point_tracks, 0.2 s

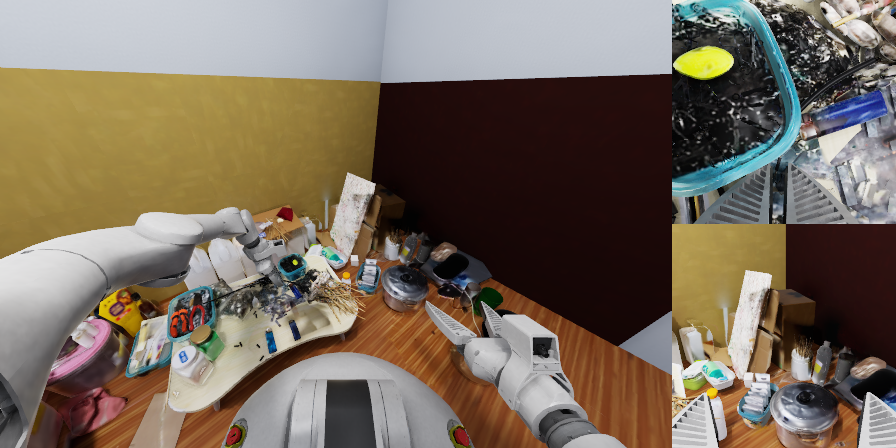R 288 200 489, 1 -23 97, 100 0 -1, 119. L -238 250 868, 23 76 61, 30 54 -79, 11. Base. Camera 706, 0 -84 -55
0: (492.0, 347.8, 0.372)
1: (426.3, 306.7, 0.490)
2: (484.5, 307.0, 0.488)
10: (268.0, 264.5, 0.795)
11: (280.5, 285.2, 0.856)
12: (279.9, 279.8, 0.880)
base: (0.000, 0.000, 0.000)

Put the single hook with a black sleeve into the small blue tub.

10: (267.2, 263.9, 0.797)
11: (279.6, 284.5, 0.858)
12: (279.0, 279.0, 0.882)
